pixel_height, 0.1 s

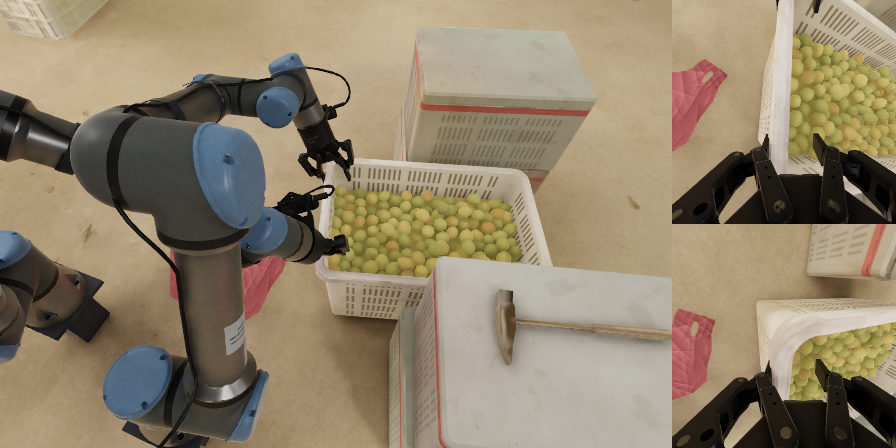R 6 788 692, 37 88 -30, 92 -39 0, 57. L -12 784 469, 36 86 37, 92 -39 0, 57. Camera 1073, 0 82 57, 100 0 0

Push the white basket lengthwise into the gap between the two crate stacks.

R338180284500500499499 L330253290500500500499
